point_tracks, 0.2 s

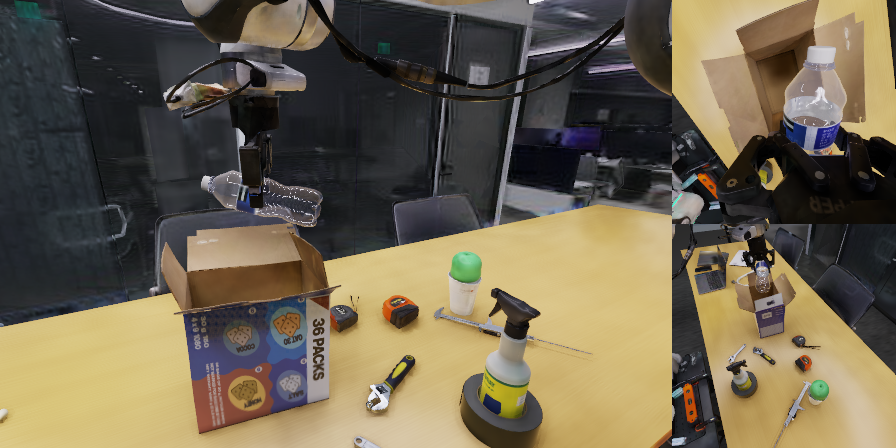R -131 -47 565, -4 92 39, -4 -39 92, 63. Camera 529, -1 -95 -31
0: (256.1, 124.7, 0.518)
1: (255.3, 205.1, 0.527)
2: (263.7, 189.8, 0.603)

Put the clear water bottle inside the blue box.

0: (242.4, 130.8, 0.510)
1: (241.1, 208.5, 0.531)
2: (248.1, 201.1, 0.571)
